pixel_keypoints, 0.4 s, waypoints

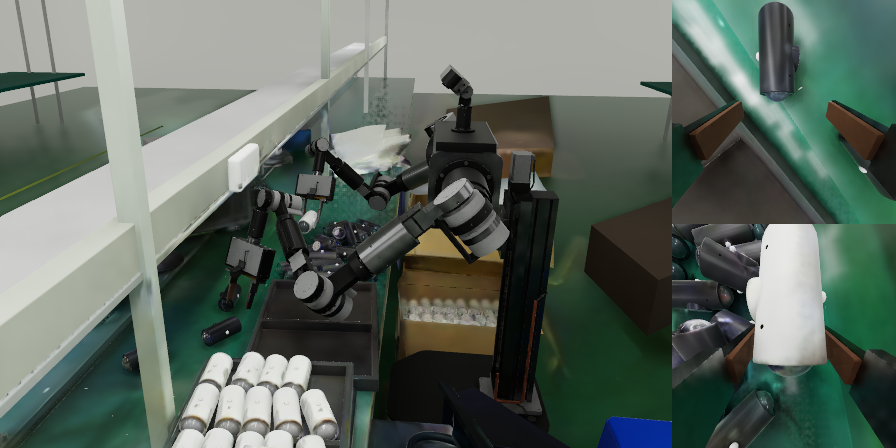R -95 -21 2221, -14 97 -20, -97 -9 25, 52. L -270 212 1653, -25 97 7, -74 -24 62, 74. Camera 854, 0 -94 -34

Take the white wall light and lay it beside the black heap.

R481447552483491551470489548 L400564476378620474400636473
